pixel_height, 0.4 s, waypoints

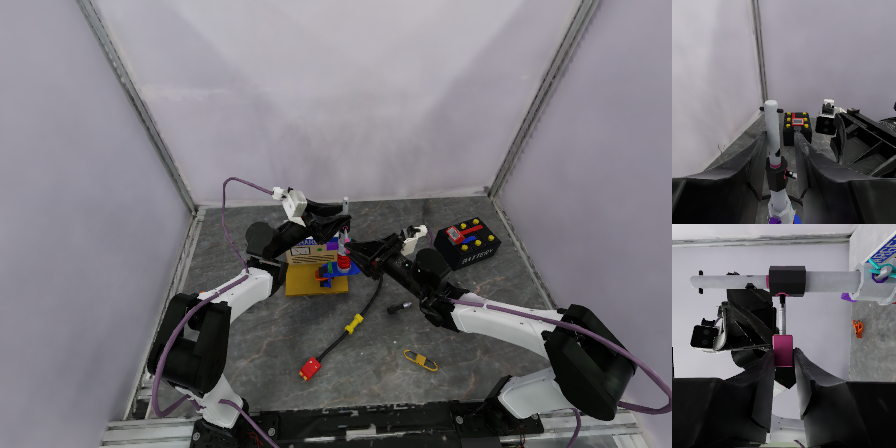R 31 608 451, -72 -3 70, -4 100 0, 19. L 7 547 513, 85 -35 39, 42 2 -91, 30. Camera 893, -1 76 66, 100 2 0

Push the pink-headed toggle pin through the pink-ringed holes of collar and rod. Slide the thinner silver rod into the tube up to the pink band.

R355249284500502500481 L342211345499499500501
